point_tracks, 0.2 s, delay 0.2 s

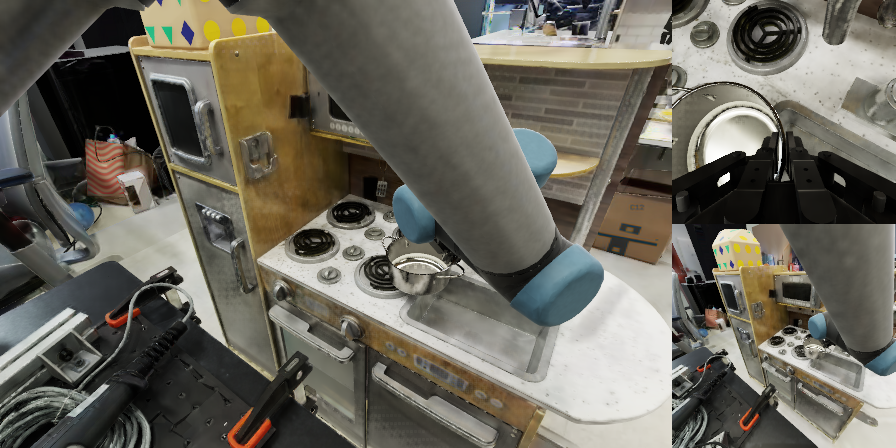R 220 60 674, -1 49 87, 99 11 -5, 7. Camera 516, -4 -84 -54
0: (474.2, 224.7, 0.569)
1: (444.9, 255.0, 0.674)
2: (459.0, 256.6, 0.673)

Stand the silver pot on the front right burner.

0: (425.5, 214.7, 0.595)
1: (410.6, 243.7, 0.702)
2: (420.9, 245.8, 0.698)
